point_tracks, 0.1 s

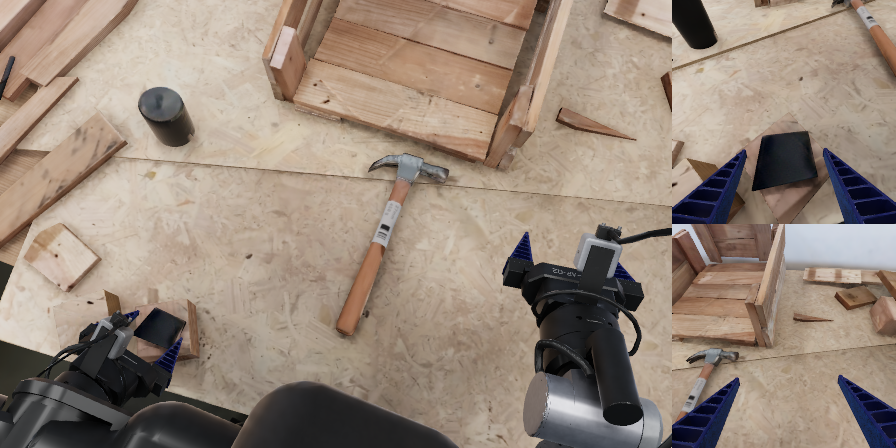R 310 29 889, 17 -65 74, 98 19 -5, 103. L -274 160 1008, 40 -49 78, 86 50 -13, 79. Camera 1120, 0 -25 -97
0: (574.7, 311.9, 0.800)
1: (520.2, 236.3, 0.892)
2: (611.6, 254.2, 0.885)
10: (103.6, 381.4, 0.914)
11: (183.2, 345.7, 1.001)
12: (130.0, 311.9, 1.014)

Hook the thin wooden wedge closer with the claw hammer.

10: (99.9, 382.7, 0.899)
11: (181.3, 346.8, 0.986)
12: (126.9, 312.2, 0.999)
